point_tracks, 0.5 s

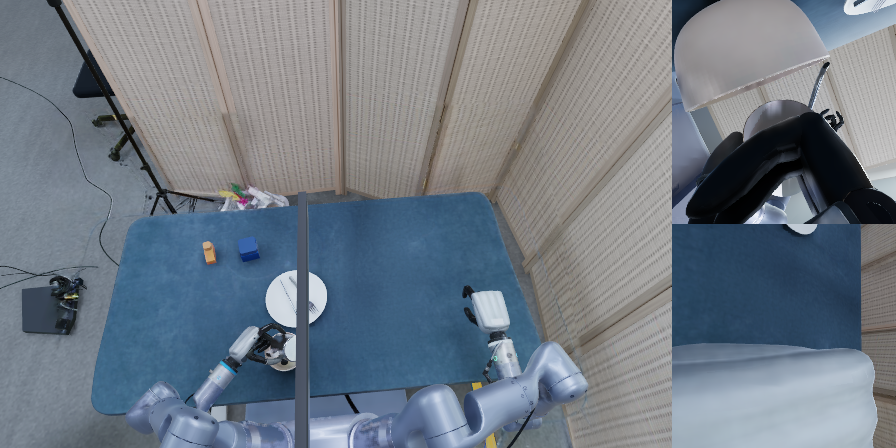R 358 218 1135, -49 6 87, -13 -99 -1, 26, tips -13 100 106, -31 124 131, -29 79 78, -42 81 65, -57 77 56. L -163 353 1200, 99 15 6, 14 -97 21, 64, tips 14 81 126, 30 136 145, 31 72 91, 42 74 73, 59 72 66. Camera 1301, -1 -55 -83
0: (502.2, 308.0, 1.030)
1: (466.8, 311.0, 1.135)
2: (464.6, 294.6, 1.134)
3: (-0.013, 0.100, 0.106)
4: (-0.031, 0.124, 0.131)
5: (-0.029, 0.079, 0.078)
6: (-0.042, 0.081, 0.065)
7: (-0.057, 0.077, 0.056)
10: (239.1, 339.5, 1.193)
11: (282.6, 330.3, 1.209)
12: (277.8, 360.1, 1.191)
13: (0.014, 0.081, 0.126)
14: (0.030, 0.136, 0.145)
15: (0.031, 0.072, 0.091)
16: (0.042, 0.074, 0.073)
17: (0.059, 0.072, 0.066)

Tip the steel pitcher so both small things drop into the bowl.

0: (502.2, 308.0, 1.030)
1: (466.8, 311.8, 1.135)
2: (464.5, 293.9, 1.134)
10: (238.6, 340.0, 1.201)
11: (280.3, 338.1, 1.206)
12: (278.4, 351.6, 1.197)
